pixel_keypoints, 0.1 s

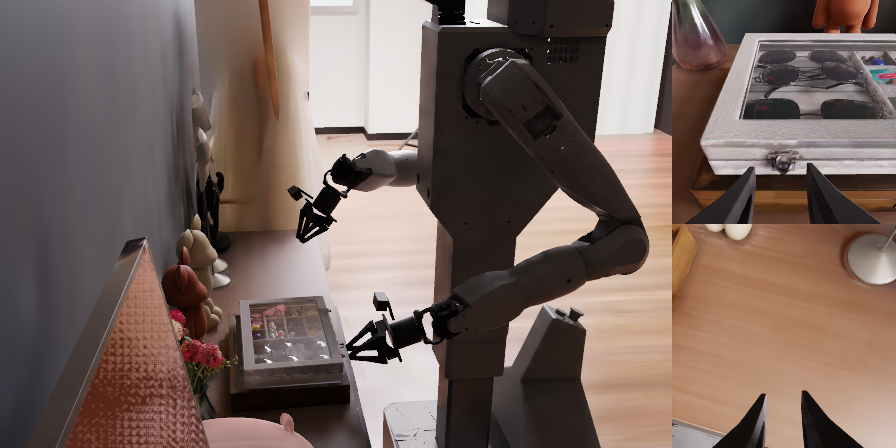R -89 34 2066, -57 82 5, -36 -31 88, 22. L 36 267 1649, -95 32 -2, -14 -34 93, 31. Camera 900, 0 -94 -34

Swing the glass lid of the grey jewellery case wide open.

R492464500470524498464515502 L567664501513684499516700503
